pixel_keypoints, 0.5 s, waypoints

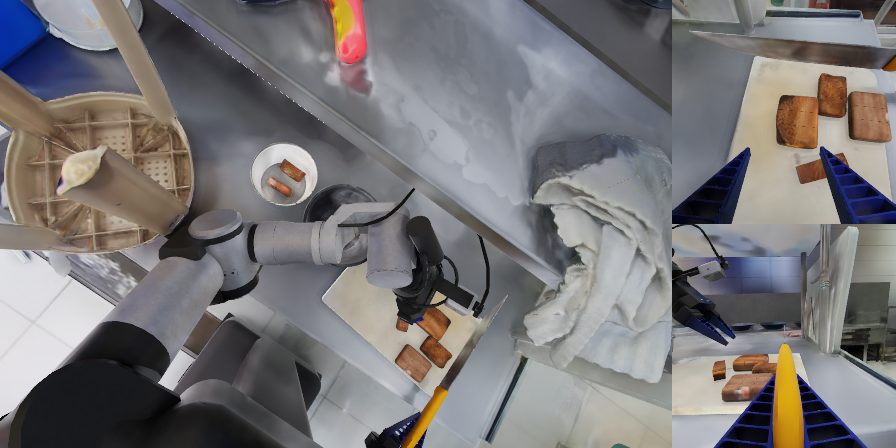R 175 401 668, 66 -75 4, 75 66 3, 19. L 202 171 706, 46 53 71, -53 81 -26, 70. Camera 760, 18 -17 -97

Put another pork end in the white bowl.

R547857500581787501589796500 L583599517583661514608608514
